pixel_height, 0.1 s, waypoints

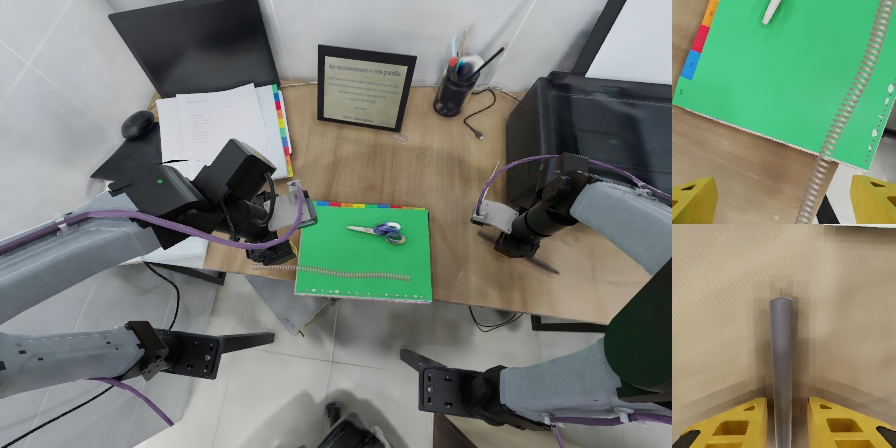R 345 616 175, 0 100 0, 53 0 85, 16. L -121 499 166, 39 92 9, 29 -2 -96, 63. Camera 628, -5 94 35, 100 5 0

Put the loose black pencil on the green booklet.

R503244008499499500497 L269236136496495505501
